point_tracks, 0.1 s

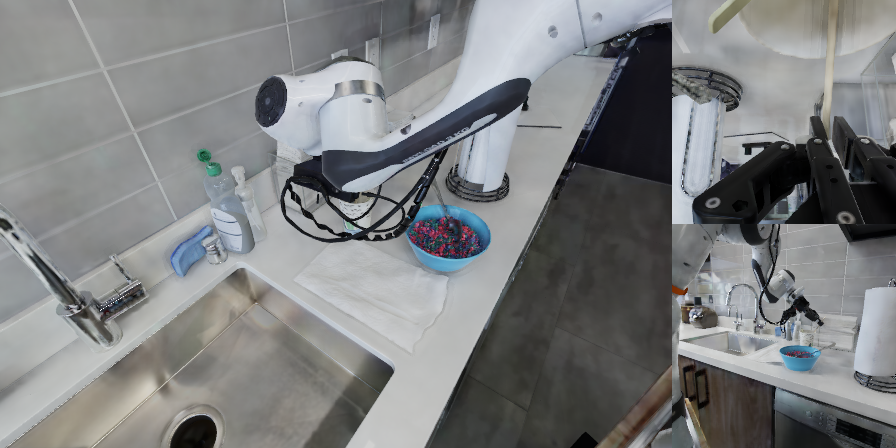R 72 -147 740, 48 6 88, -82 -34 47, 13. Camera 700, -5 -76 -64
0: (343.4, 145.0, 0.635)
1: (373.8, 161.3, 0.732)
2: (361.2, 157.7, 0.748)

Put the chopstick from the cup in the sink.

0: (343.6, 146.1, 0.634)
1: (371.5, 161.8, 0.735)
2: (363.9, 159.6, 0.744)
